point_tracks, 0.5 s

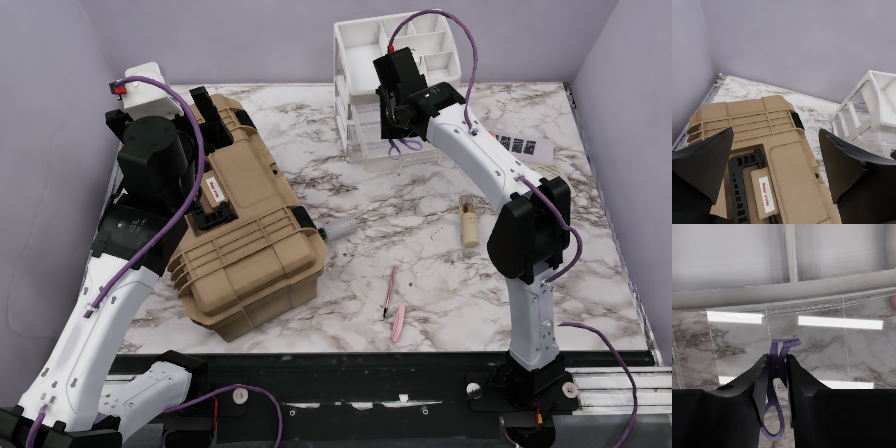R 118 -196 999, -4 -23 97, 100 -9 2, 17. L -231 -164 741, -17 -82 55, 96 -25 -7, 87. Camera 952, 0 -49 -87
0: (403.8, 131.0, 0.883)
1: (384.6, 129.0, 0.999)
2: (402.5, 127.5, 1.000)
10: (183.6, 176.0, 0.675)
11: (216.9, 106.1, 0.737)
12: (150.4, 125.1, 0.745)

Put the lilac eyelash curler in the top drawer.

0: (405.7, 133.5, 0.892)
1: (388.8, 128.5, 1.007)
2: (398.4, 127.7, 1.008)
10: (183.6, 176.0, 0.675)
11: (216.9, 106.1, 0.737)
12: (150.4, 125.0, 0.745)
